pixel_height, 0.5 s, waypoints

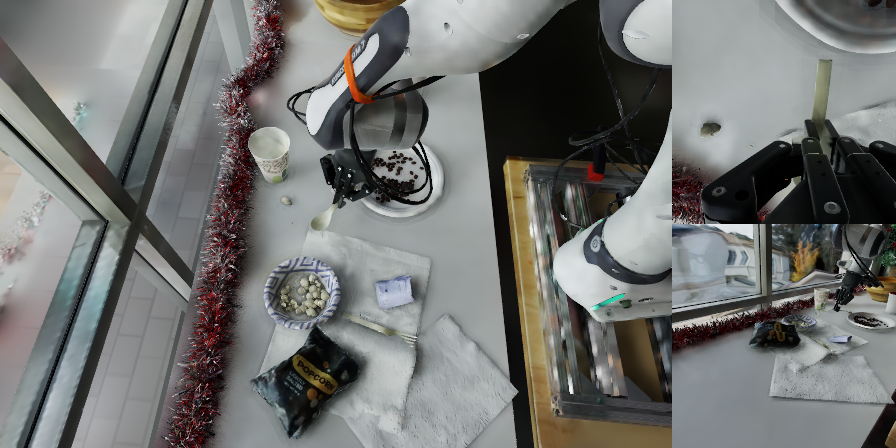R 12 786 461, -21 94 -26, 77 0 -64, 11. Camera 851, 0 89 46, 100 0 0

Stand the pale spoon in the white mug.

R351140220514533459489
